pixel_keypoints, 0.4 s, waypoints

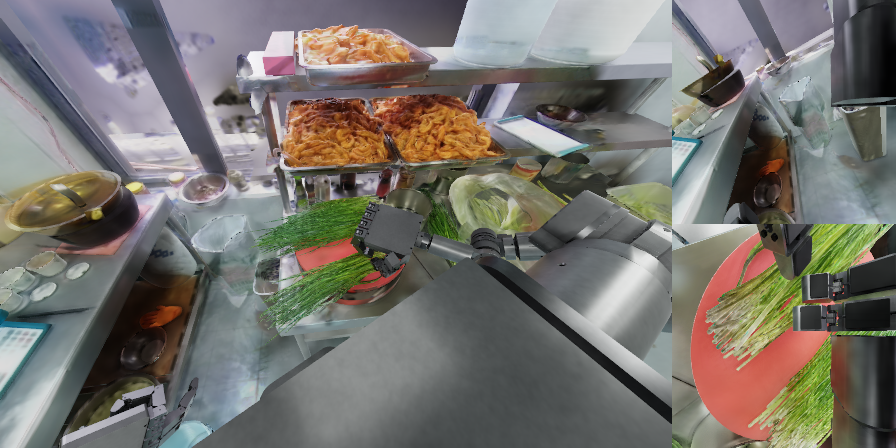R 108 98 698, -1 55 83, 35 78 -51, 13, tips -109 -57 137, -102 -71 134, -77 -85 133, -52 -80 41, -35 -101 41. L -521 451 557, -68 -23 69, 69 -52 51, 168, tips -105 4 160, -204 186 113, -181 211 113, -46 83 41, -28 103 40. Base. Head -32 48. Camera 776, 0 -67 -74

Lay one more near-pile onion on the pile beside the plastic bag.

R575495513568524506568534511t500500500i500500500m500500500r500500500l500500499 L290843499329726499239833499t500500500i500500500m500500500r500500500l500500500 B500500501 E501500
